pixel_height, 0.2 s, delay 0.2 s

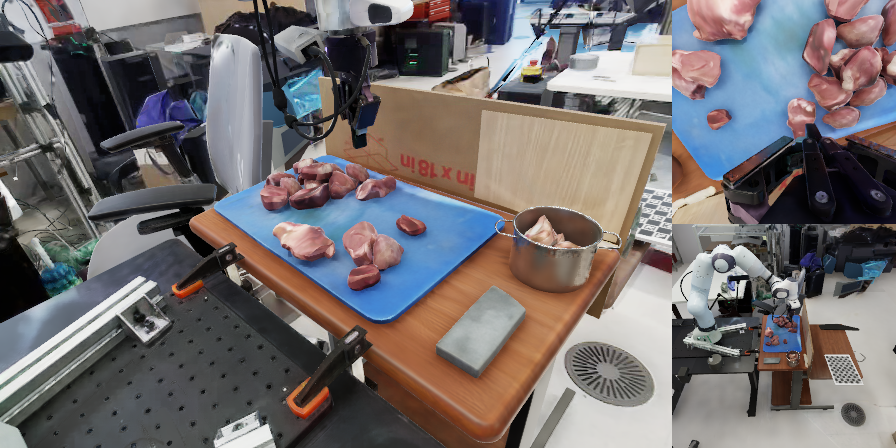R 11 243 630, -1 100 -1, -35 0 94, 0. Camera 358, -6 54 84, 99 11 0

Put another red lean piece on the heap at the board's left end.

R359140116501500500500
